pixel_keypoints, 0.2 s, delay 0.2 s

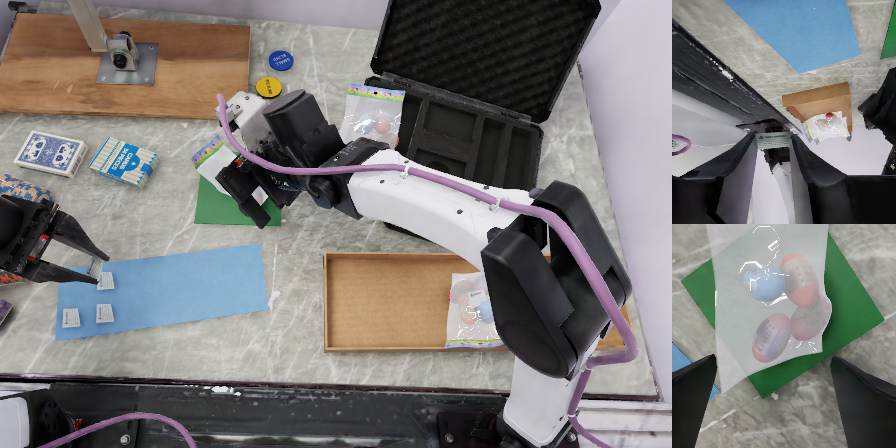R -116 -58 721, -66 -7 74, 55 -72 42, 87. L -297 50 552, 32 42 85, 33 -89 32, 26. Camera 707, 9 -40 -91

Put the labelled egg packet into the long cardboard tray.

R474427477401459475445384476 L148484487258530480240576485
